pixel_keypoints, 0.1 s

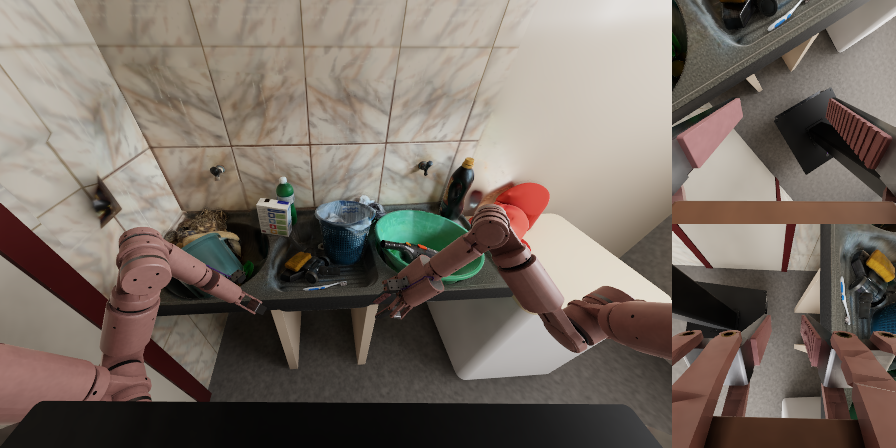R 116 222 608, -48 63 61, -7 -72 69, 32. L -229 222 628, 27 58 77, 86 21 -47, 81. Base. Camera 824, 0 -77 -63

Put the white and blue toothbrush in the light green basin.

R574593500545641495541608504 L389597500 B510501500
